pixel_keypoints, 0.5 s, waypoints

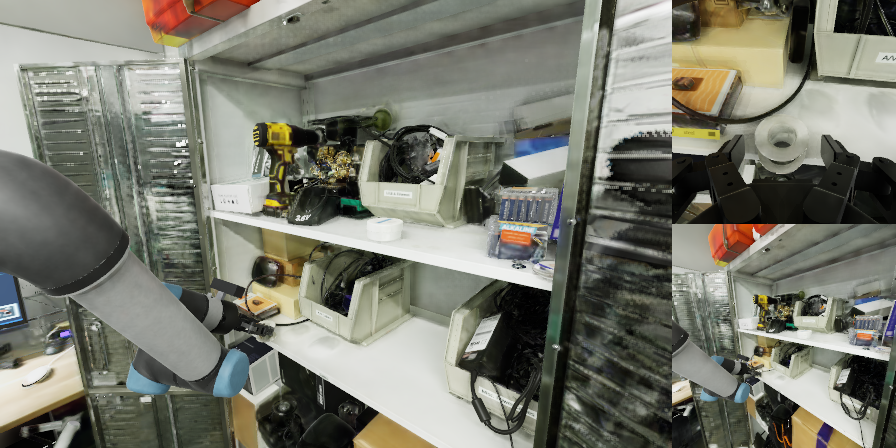R -197 263 852, 51 40 76, 80 10 -59, 68. Camera 473, -3 -98 -21

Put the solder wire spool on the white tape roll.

R395642524419648520441662522
